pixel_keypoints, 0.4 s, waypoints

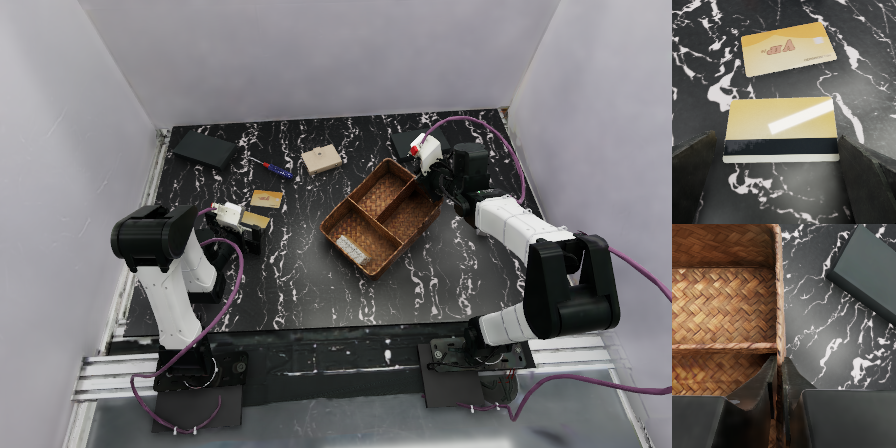R 208 -109 906, -47 -36 80, 69 -72 8, 5. L -242 2 990, 32 -69 66, 94 31 -13, 90. Camera 868, -1 -52 -86

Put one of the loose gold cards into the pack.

R618457500581439501585432500 L389552509431515509393498518
